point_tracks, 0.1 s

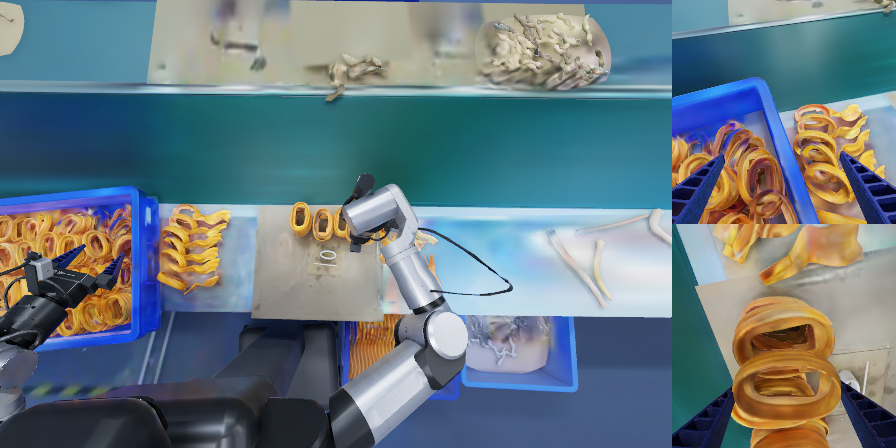R 61 11 884, 0 15 99, -15 98 -15, 89. L -595 70 750, 18 -71 68, 98 21 -4, 103. Camera 970, 0 -15 -99
0: (359.4, 221.3, 0.766)
1: (358.8, 210.0, 0.892)
2: (353.7, 245.6, 0.876)
10: (63.2, 292.6, 0.668)
11: (124.4, 256.6, 0.747)
12: (78.4, 246.4, 0.752)

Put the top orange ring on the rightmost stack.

0: (360.1, 219.8, 0.747)
1: (359.4, 209.6, 0.873)
2: (354.4, 243.1, 0.859)
